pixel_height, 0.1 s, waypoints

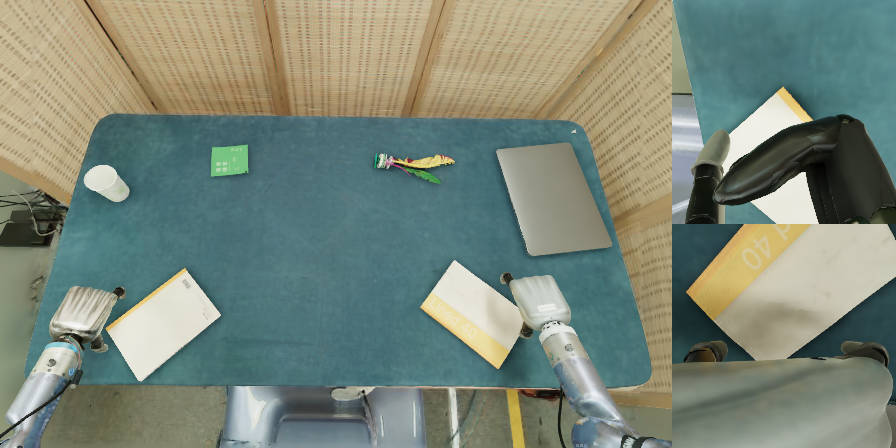R 392 784 117, -8 100 -4, -16 3 99, 99, tips -15 69 134, -26 160 142, -33 74 91, -46 79 77, -59 77 63. L -473 796 86, 3 99 -15, 1 15 99, 96, tips 8 79 128, 13 165 132, 34 86 85, 42 90 61, 55 91 48. Camera 854, 1 93 36, 100 -1 0

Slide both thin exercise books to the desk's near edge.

R518307043481501487500 L109324046494501503500
